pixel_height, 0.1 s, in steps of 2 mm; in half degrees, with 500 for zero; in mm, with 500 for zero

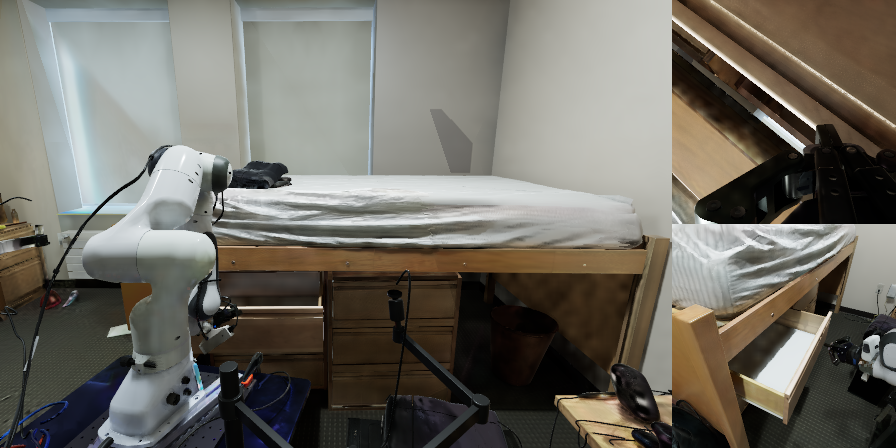R -374 612 1132, 43 33 84, -78 61 16, 0. Camera 1357, 0 22 97, 100 0 0

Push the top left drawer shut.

R239316365507500503501
